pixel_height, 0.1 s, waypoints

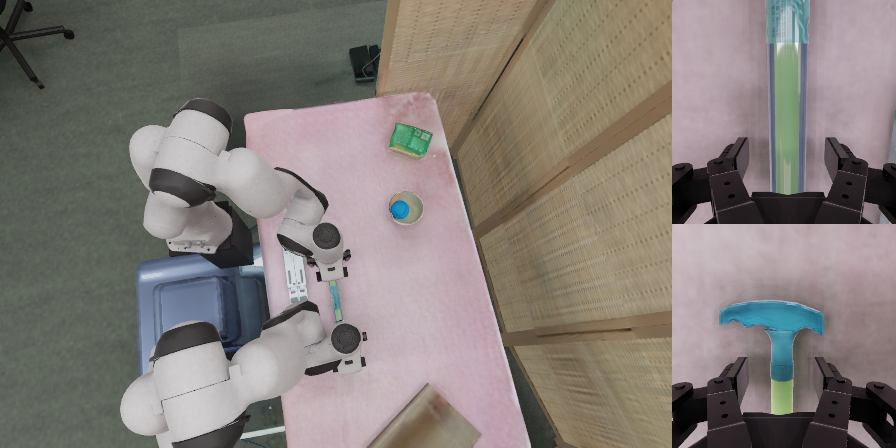R 14 1332 23, 0 100 0, -98 0 -18, 48. L -31 1331 269, 0 100 -1, -98 0 -18, 56. Camera 1359, -1 96 29, 100 1 0

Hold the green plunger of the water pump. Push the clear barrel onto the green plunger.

R344341057500501500499 L329261058499500500499
